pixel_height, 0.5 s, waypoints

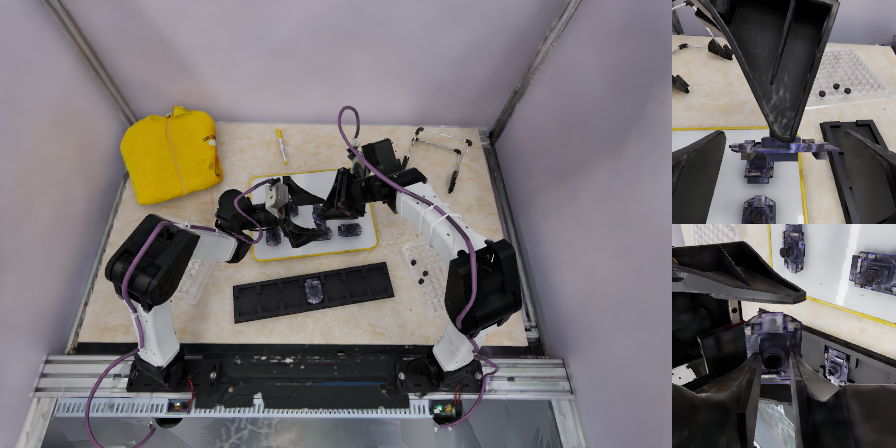R -11 754 426, -72 65 22, 68 73 6, 22. L -22 766 420, 99 -10 9, 9 -2 -100, 87. Camera 931, 2 89 46, 100 -2 0

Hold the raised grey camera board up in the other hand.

R325212178500500500478 L321216165499500500460
